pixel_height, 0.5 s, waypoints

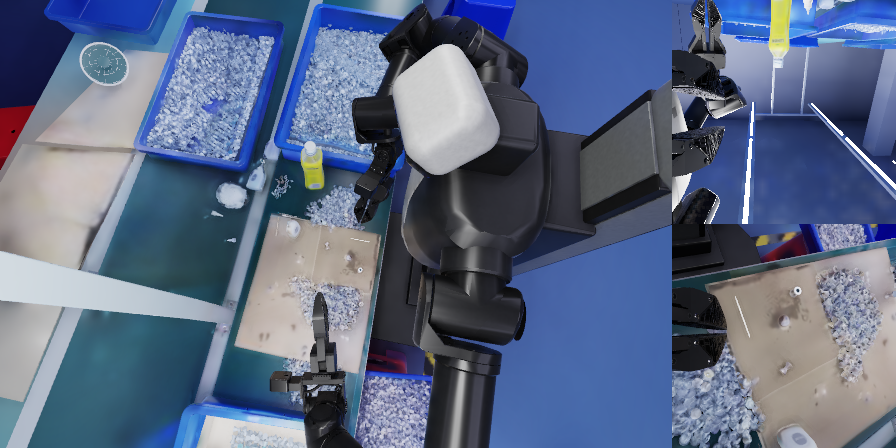R 74 970 324, -23 87 -44, -86 3 51, 2. L -40 809 78, -8 -32 94, -6 -94 -32, 28. Camera 1047, 0 95 30, 100 0 0

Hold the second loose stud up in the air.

R345246148441484524498 L319299238500500500500
